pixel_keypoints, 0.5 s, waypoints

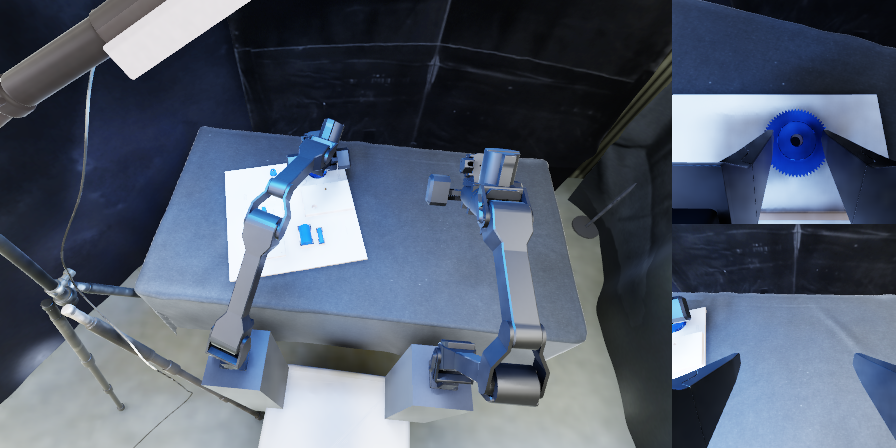R 286 -86 834, 4 -33 94, 100 8 -1, 86. L -60 -188 1163, -12 -8 99, 98 -15 11, 37. Camera 952, 2 -51 -86

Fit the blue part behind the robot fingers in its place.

R644464500603440500649446500 L484411513491413512470418511
